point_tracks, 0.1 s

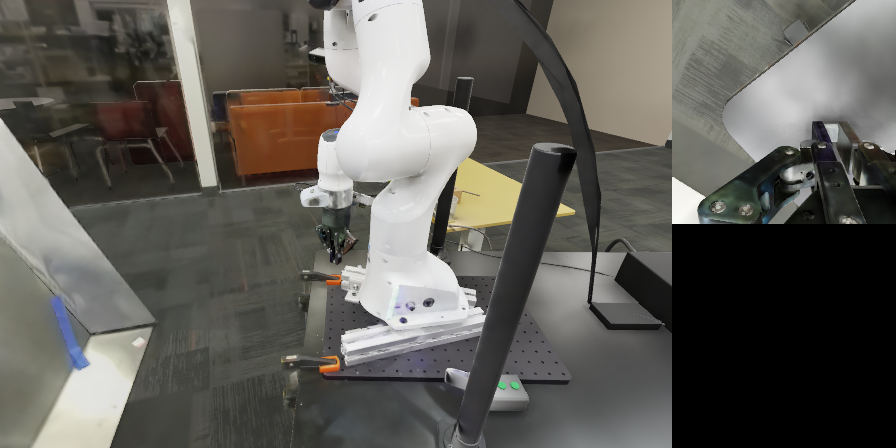R 1 95 966, 0 89 46, 78 29 -55, 14. Camera 556, 0 -88 -47
0: (336.5, 219.8, 0.910)
1: (331.6, 256.3, 0.975)
2: (341.1, 260.6, 0.957)

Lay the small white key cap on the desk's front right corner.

0: (336.5, 219.8, 0.910)
1: (333.5, 257.2, 0.971)
2: (339.2, 259.7, 0.960)
